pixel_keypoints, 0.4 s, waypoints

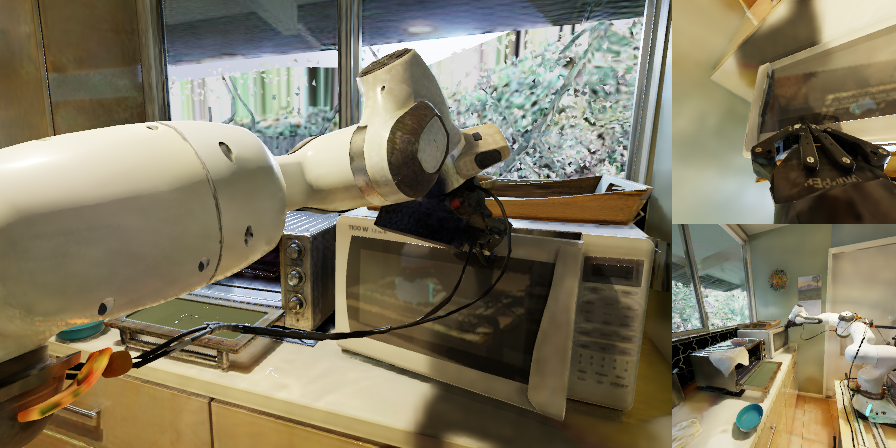R 235 51 639, 52 70 49, -55 -17 82, 0. Camera 434, -1 -98 -18

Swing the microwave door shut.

R636457528672538522659533528
